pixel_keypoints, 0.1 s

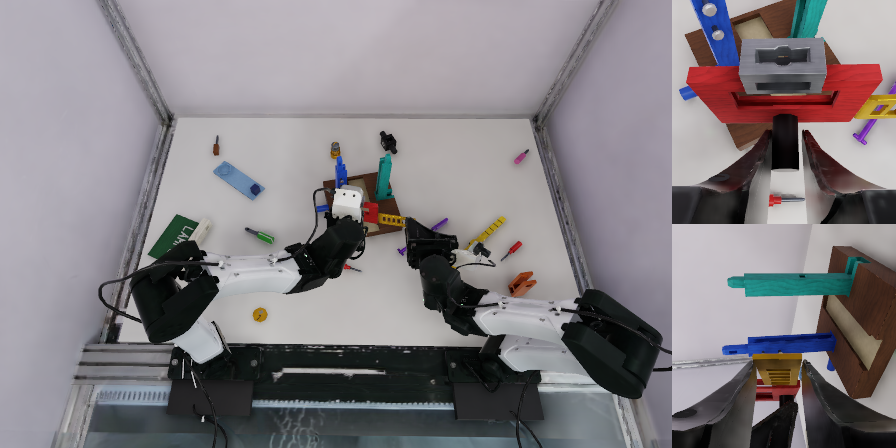R 172 6 940, 4 -79 62, 12 62 78, 31. L 42 -4 968, 30 -60 74, 95 18 -24, 18. Camera 990, -1 -49 -87

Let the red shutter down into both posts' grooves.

R579566490575492501574501476 L503549500522499502514496498
